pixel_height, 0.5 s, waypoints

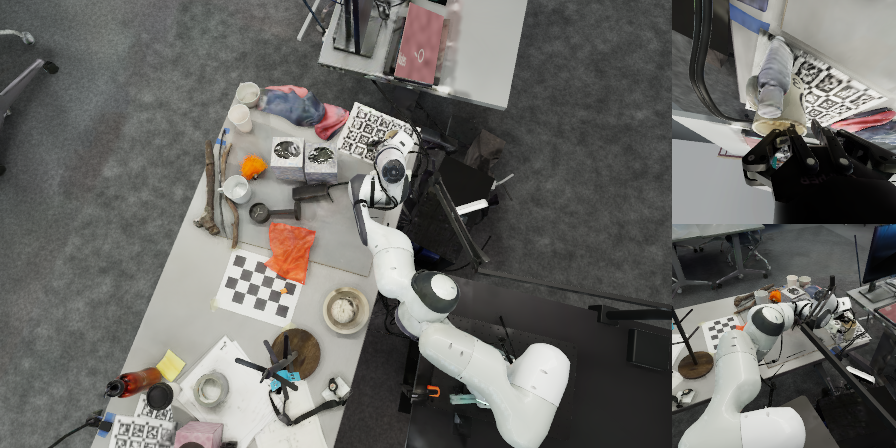R 173 1355 642, 3 76 65, -100 7 -3, 33. Camera 1437, 0 97 23, 100 0 0

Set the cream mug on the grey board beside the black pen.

R385141081499500500467
